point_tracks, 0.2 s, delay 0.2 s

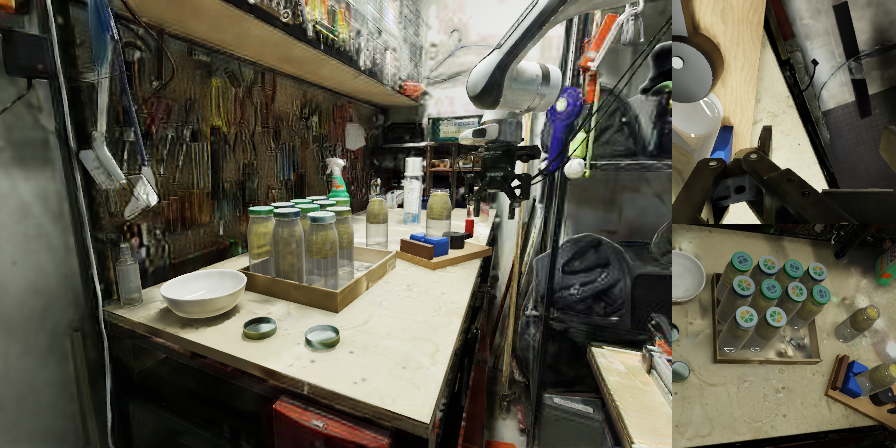R 371 -16 787, -6 100 7, 65 9 -76, 78. Camera 262, -1 -98 -19
0: (497.9, 165.9, 0.778)
1: (473.1, 215.6, 0.824)
2: (514.9, 218.9, 0.750)

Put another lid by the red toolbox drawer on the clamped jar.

0: (500.8, 163.6, 0.725)
1: (470.4, 215.4, 0.771)
2: (514.2, 221.2, 0.695)
